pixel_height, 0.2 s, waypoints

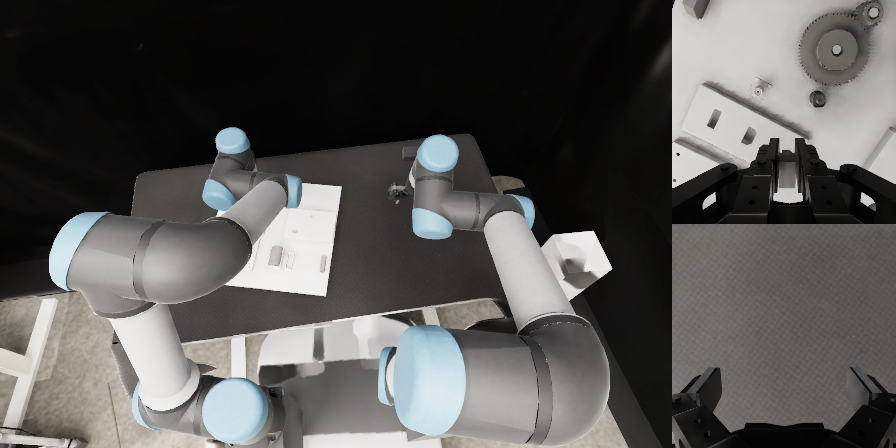R 188 876 599, 1 96 28, 100 -1 1, 85. L -264 1003 663, 0 100 -1, 93 0 36, 11. Camera 1085, -2 86 51, 100 2 0

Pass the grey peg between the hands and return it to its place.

R408198195504490501500 L257205089500494500489
